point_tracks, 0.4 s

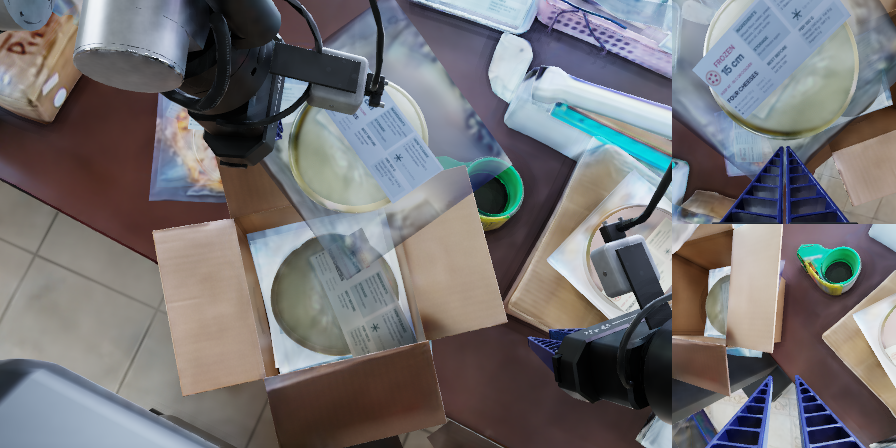R 202 110 766, -46 -9 89, 88 -23 43, 25. L -56 -88 753, 27 23 94, -14 97 -20, 5. Camera 1004, 0 -20 -98
0: (645.8, 369.3, 0.659)
1: (528.0, 344.5, 0.756)
2: (563.7, 331.1, 0.775)
10: (226.8, 80.3, 0.641)
11: (274.9, 143.5, 0.751)
12: (279.0, 118.6, 0.756)

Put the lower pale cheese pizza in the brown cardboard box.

0: (645.9, 369.4, 0.660)
1: (528.2, 344.6, 0.756)
2: (563.5, 331.3, 0.775)
10: (207.2, 167.9, 0.625)
11: (250.3, 228.5, 0.733)
12: (262.2, 210.6, 0.736)
